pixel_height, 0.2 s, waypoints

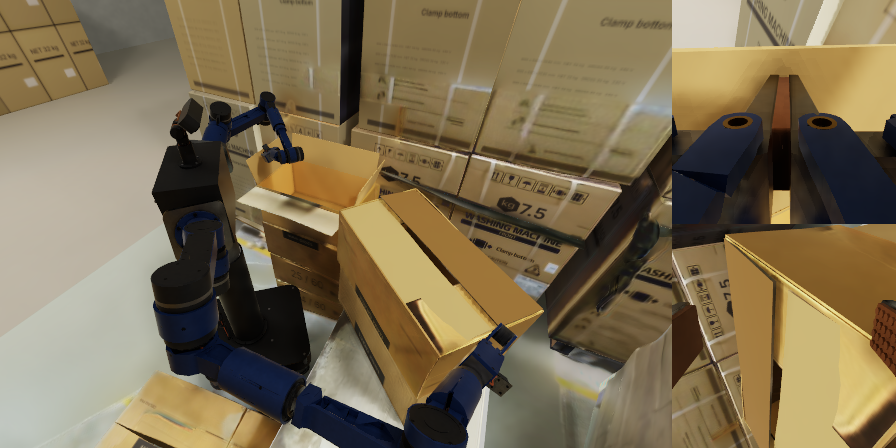R 293 566 285, 58 58 57, -52 80 -30, 74. L -374 792 1471, -42 38 82, 79 -29 54, 0. Camera 1150, 0 66 75, 100 0 0

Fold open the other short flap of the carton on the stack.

R487346582500499500501 L267148390502502501541
